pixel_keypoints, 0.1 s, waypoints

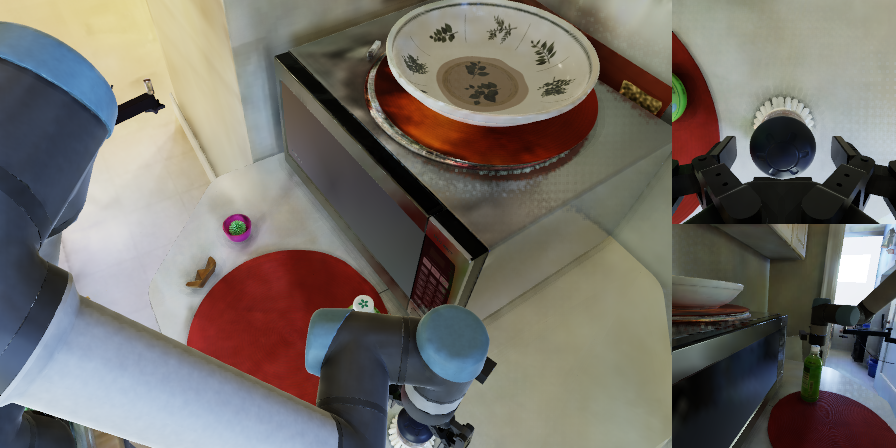R 123 299 756, 0 62 79, 74 53 -41, 85. Camera 850, 0 -61 -79

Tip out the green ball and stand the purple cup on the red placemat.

R590723416548734430611812423
